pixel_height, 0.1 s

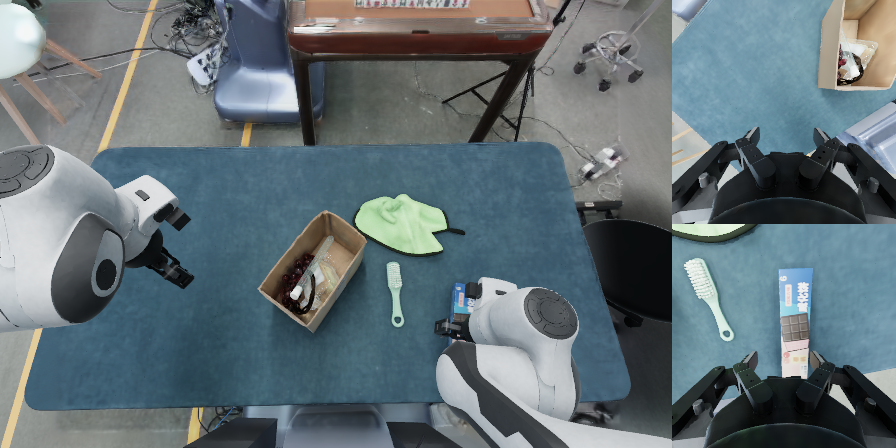R 282 783 52, -1 100 -3, 98 1 -22, 82. L -301 599 166, 0 100 0, 79 0 -61, 85. Camera 869, 0 92 38, 100 0 0

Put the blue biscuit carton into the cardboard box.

R465338079501499499501 L171264270500500500500
